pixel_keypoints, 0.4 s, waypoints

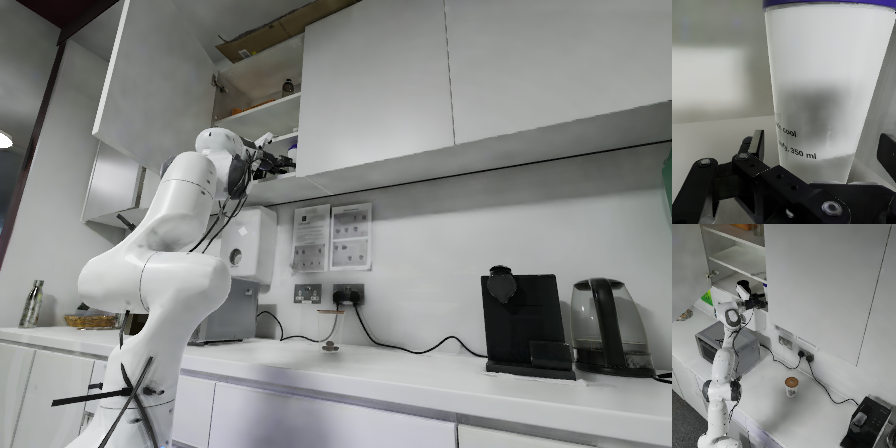R -190 -234 1426, 76 20 62, 65 -18 -74, 88. Camera 130, 3 -96 26

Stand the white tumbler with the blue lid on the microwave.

R440410516456428515470417517
